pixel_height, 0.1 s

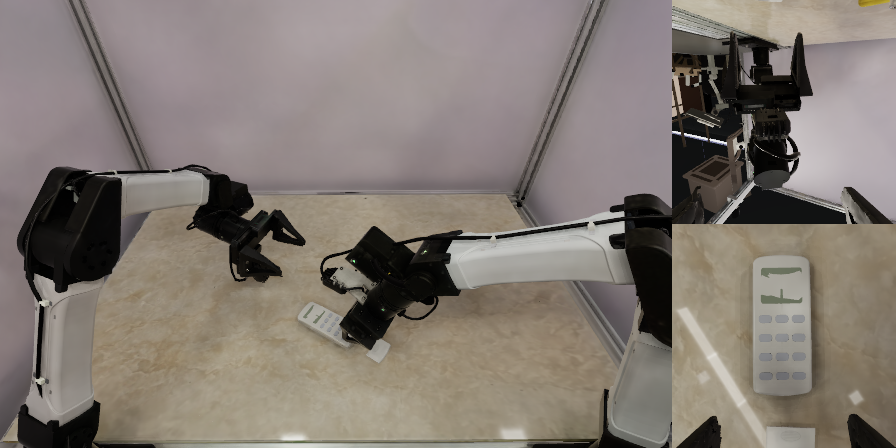R 39 571 392, -39 89 24, 53 0 85, 76. L -93 464 462, 90 18 -40, 40 0 92, 80. Camera 644, 0 64 77, 100 1 0

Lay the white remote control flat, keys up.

done
